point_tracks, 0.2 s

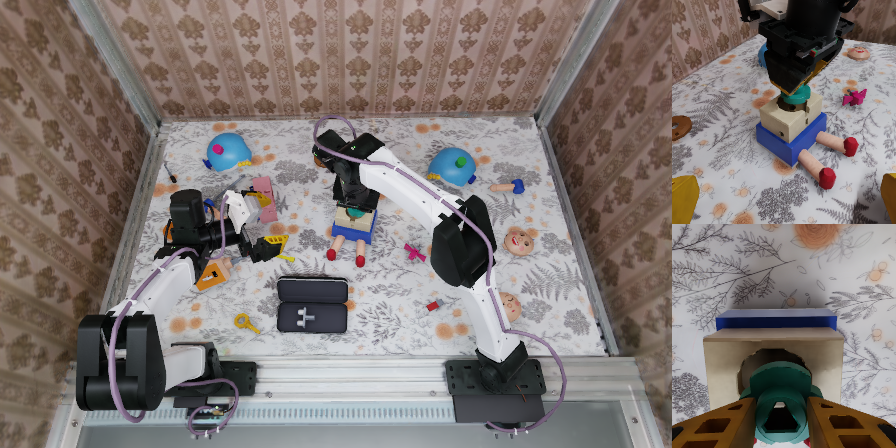R 50 -45 984, 8 29 95, 97 21 -14, 25. L -132 -8 899, 87 -25 43, 44 78 -45, 93. Camera 958, -3 -49 -87
0: (355.3, 185.6, 0.869)
1: (347.8, 202.8, 0.987)
2: (366.5, 206.7, 0.980)
10: (219.2, 234.5, 0.848)
11: (284.6, 241.2, 0.874)
12: (264.9, 200.3, 0.924)

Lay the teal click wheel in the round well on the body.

0: (353.2, 186.2, 0.869)
1: (352.2, 202.7, 0.986)
2: (360.4, 204.5, 0.982)
10: (219.1, 234.5, 0.848)
11: (284.5, 241.2, 0.874)
12: (265.0, 200.3, 0.924)
